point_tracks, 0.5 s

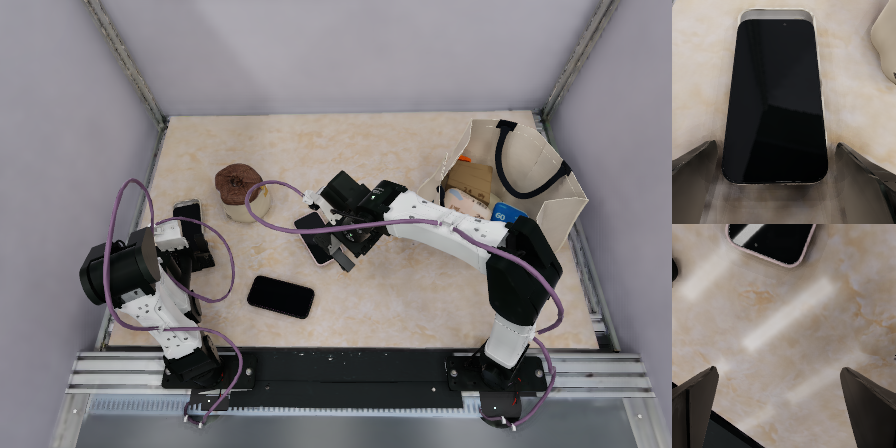R 44 58 926, -24 27 93, 65 -67 35, 86. L -373 55 1050, -18 -67 72, 98 -20 6, 86. Camera 955, -4 -49 -87
0: (373.2, 237.7, 0.814)
1: (340.3, 267.5, 0.907)
2: (370.7, 234.0, 0.945)
10: (183.3, 282.8, 0.964)
11: (208.0, 241.6, 1.054)
12: (165.7, 250.2, 1.047)

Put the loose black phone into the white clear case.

0: (373.3, 237.6, 0.814)
1: (340.4, 267.5, 0.907)
2: (370.8, 234.0, 0.945)
10: (182.7, 282.2, 0.964)
11: (207.4, 240.5, 1.052)
12: (164.7, 248.9, 1.045)
